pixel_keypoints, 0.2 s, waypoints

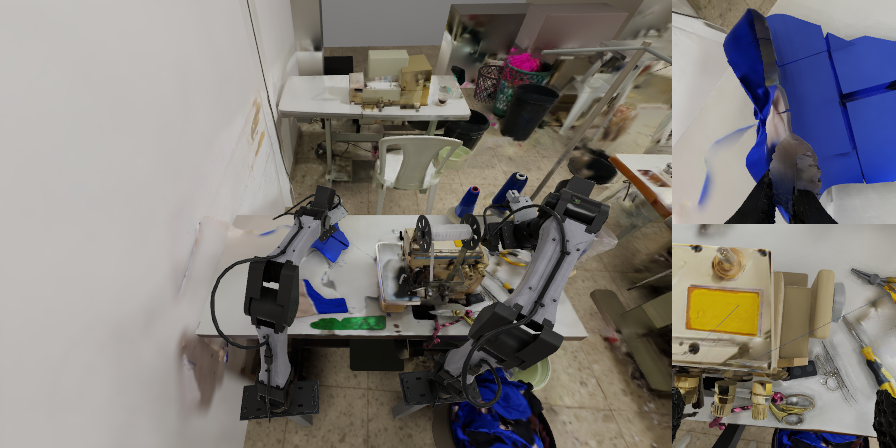R 428 43 713, -2 22 98, 100 -4 3, 94. L -54 6 963, -3 7 100, 63 78 -4, 9. Camera 895, -2 -63 -78

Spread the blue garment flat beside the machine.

R698511500 L470486496481502490478496494
